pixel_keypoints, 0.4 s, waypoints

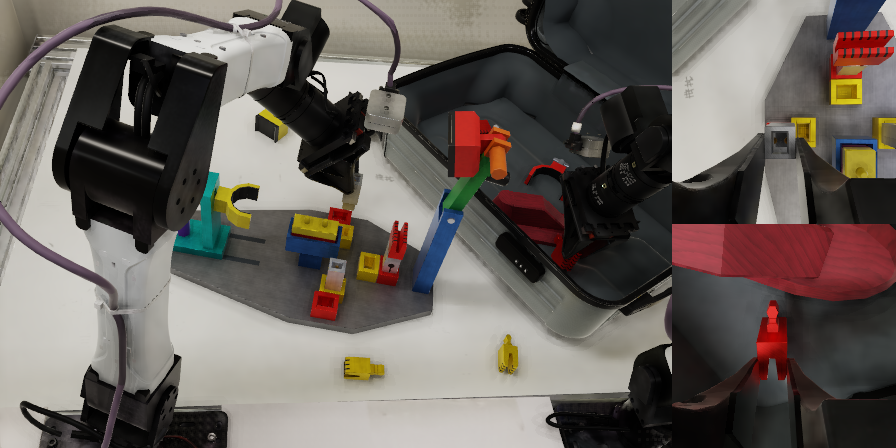R 344 33 867, -20 38 90, 97 -3 23, 20. L 21 -63 813, 68 50 54, -13 80 -58, 21. Camera 710, 13 -64 -76

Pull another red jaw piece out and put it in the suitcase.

R784492515729545515741545509 L449377516510466515513450501
